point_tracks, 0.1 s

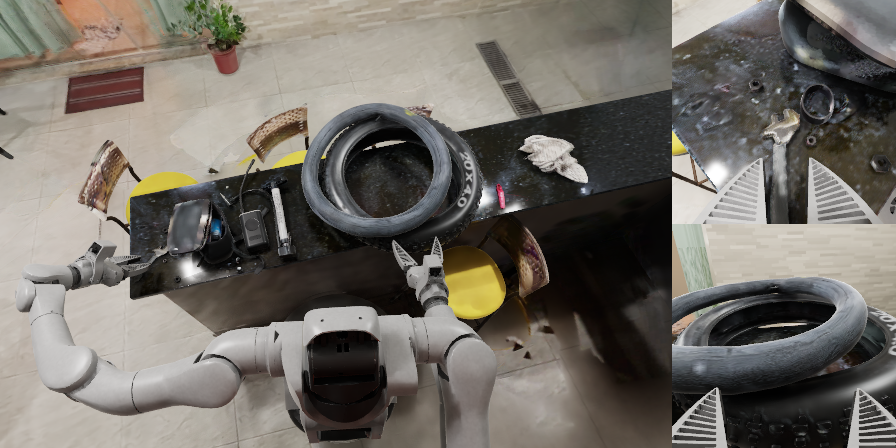R 243 57 1188, -7 -64 77, 100 -7 3, 119. L -636 127 1265, 29 -5 95, 86 45 -24, 39. Camera 1231, -1 -46 -89
0: (424.5, 271.0, 1.096)
1: (392.6, 244.1, 1.186)
2: (437.2, 240.9, 1.190)
10: (110.8, 268.6, 1.151)
11: (148.7, 267.1, 1.258)
12: (135.3, 258.5, 1.273)

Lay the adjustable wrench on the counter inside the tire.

0: (424.5, 271.0, 1.096)
1: (392.6, 244.1, 1.186)
2: (437.1, 240.9, 1.190)
10: (111.0, 268.2, 1.152)
11: (148.7, 266.5, 1.260)
12: (135.2, 258.0, 1.274)
